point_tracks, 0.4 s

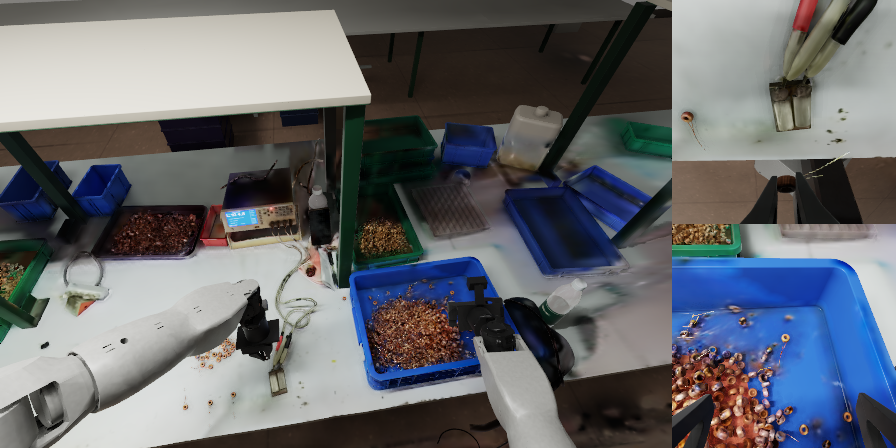R 364 218 913, 9 -17 98, 99 -10 -11, 89. L -180 337 851, 10 82 56, 98 -17 9, 11. Base. Camera 986, 0 -66 -75
0: (483.4, 323.4, 0.795)
1: (447.9, 304.5, 0.919)
2: (488.8, 301.6, 0.907)
10: (255.0, 324.9, 0.784)
11: (271.9, 354.2, 0.853)
12: (259.9, 356.7, 0.850)
base: (0.000, 0.000, 0.000)

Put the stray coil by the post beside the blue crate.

0: (483.5, 324.8, 0.798)
1: (448.1, 305.9, 0.921)
2: (488.9, 303.0, 0.910)
10: (279.1, 327.6, 0.809)
11: (291.0, 358.3, 0.872)
12: (283.4, 359.6, 0.871)
